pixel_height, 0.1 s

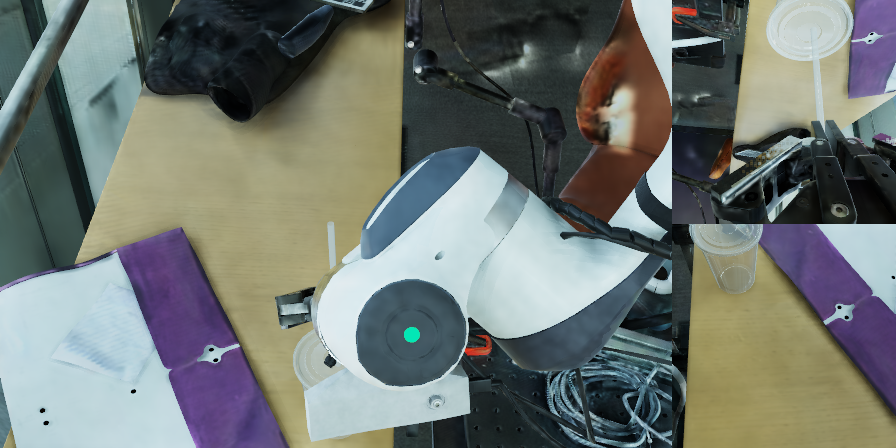R 0 670 583, -14 70 70, -98 1 -20, 4. Camera 921, 0 70 71, 100 0 0

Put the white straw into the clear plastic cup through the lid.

R343297255511501505496
